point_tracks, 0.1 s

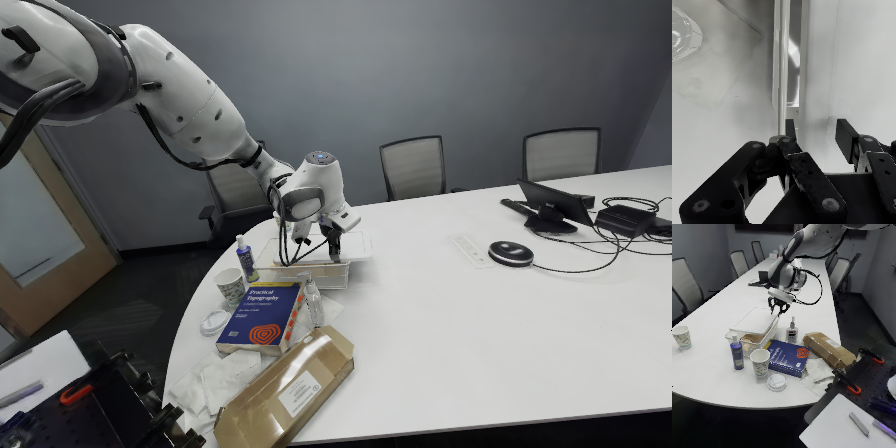R 3 98 787, 10 73 68, 1 -69 73, 41. Camera 587, -10 -88 -46
0: (332.8, 228.0, 0.705)
1: (336.8, 262.3, 0.764)
2: (337.0, 247.6, 0.809)

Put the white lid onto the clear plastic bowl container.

0: (334.3, 230.8, 0.712)
1: (338.4, 264.5, 0.772)
2: (338.4, 249.8, 0.816)
